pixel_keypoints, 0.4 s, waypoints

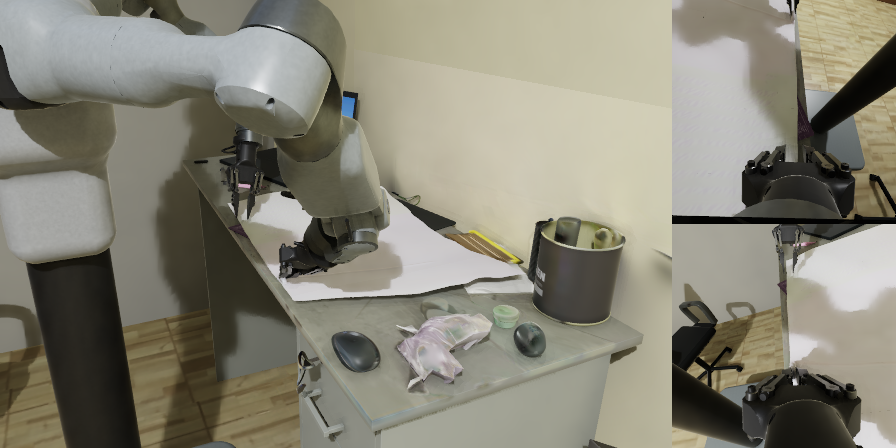R -98 97 1100, -43 37 82, 90 11 42, 9. L -224 -23 1406, -3 98 -21, -91 -11 -40, 28. Camera 516, -1 -93 -37

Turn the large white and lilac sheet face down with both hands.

R473546500443576502453578498 L409416503395486503418489505
